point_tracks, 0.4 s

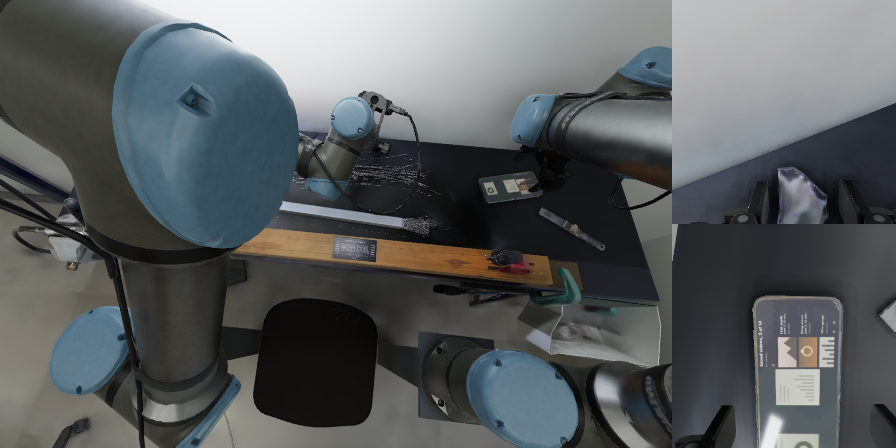R 480 -124 709, -1 37 93, 16 92 -37, 87. L 96 -227 800, 24 -13 96, 89 43 -16, 49. Camera 671, 1 -38 -93
0: (560.0, 145.5, 0.598)
1: (516.1, 157.9, 0.729)
2: (533.2, 193.9, 0.690)
10: (363.4, 137.7, 0.684)
11: (380.4, 149.5, 0.794)
12: (358.4, 140.3, 0.805)

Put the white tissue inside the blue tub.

0: (560.0, 145.4, 0.598)
1: (516.0, 157.9, 0.729)
2: (533.2, 193.9, 0.690)
10: (363.4, 138.2, 0.686)
11: (374.1, 147.0, 0.799)
12: (364.5, 143.0, 0.804)
